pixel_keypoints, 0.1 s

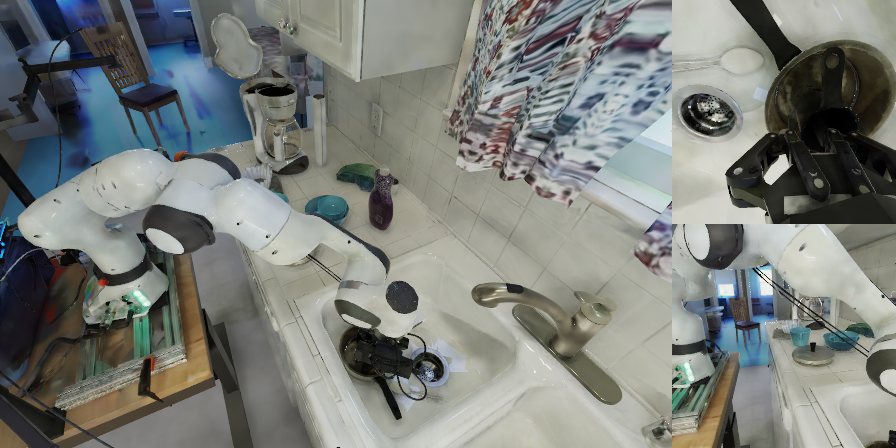R 126 348 921, -2 59 81, -95 -27 17, 28. Camera 739, 0 -73 -68

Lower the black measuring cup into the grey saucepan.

R550658498553683498535673500
